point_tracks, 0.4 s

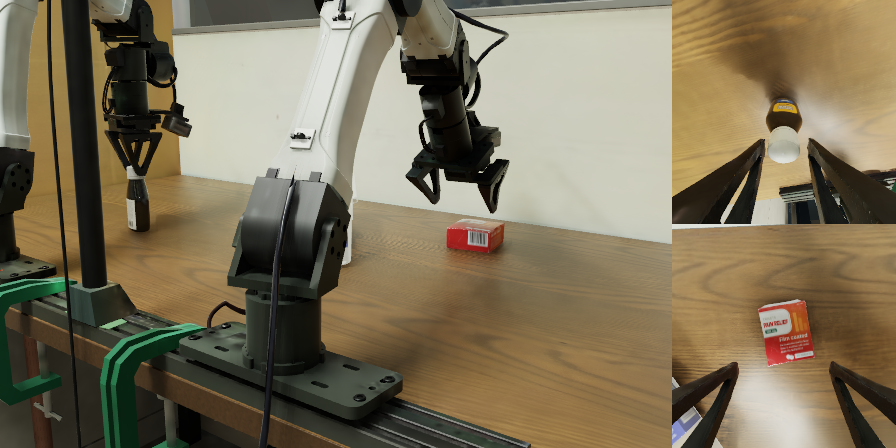R 194 -35 1021, 28 78 56, 78 16 -61, 94. L -342 -96 1139, 0 97 23, 59 18 -78, 41. Camera 271, 0 -97 -22
0: (448.9, 133.7, 0.954)
1: (431.1, 196.3, 1.055)
2: (497.7, 206.5, 0.986)
10: (130.1, 95.8, 1.112)
11: (141.7, 169.6, 1.116)
12: (128.9, 165.5, 1.163)

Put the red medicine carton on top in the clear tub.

0: (462.2, 133.8, 0.946)
1: (435.8, 195.7, 1.048)
2: (508.9, 202.4, 0.995)
10: (131.1, 95.2, 1.114)
11: (142.2, 169.0, 1.117)
12: (129.3, 164.6, 1.166)
